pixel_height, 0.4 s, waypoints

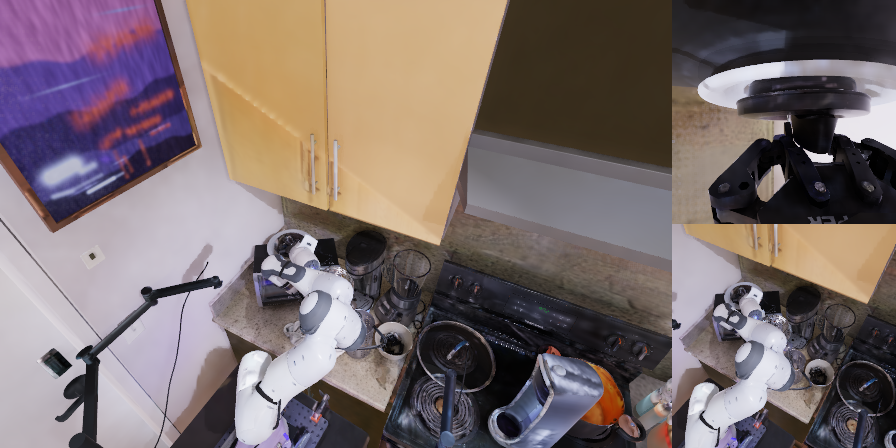R -207 1086 1124, -34 41 84, -93 0 -38, 32. Camera 1354, 0 66 75, 100 0 0

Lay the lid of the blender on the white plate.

R291241269501501500468
